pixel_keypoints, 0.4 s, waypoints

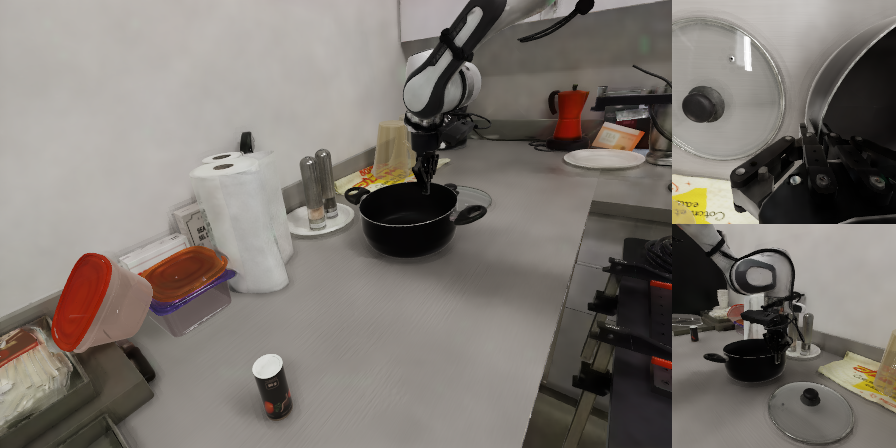R 250 -96 902, 15 89 44, -60 43 -67, 4. Camera 437, -12 -89 -44

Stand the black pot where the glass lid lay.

R586390514587452510584456516
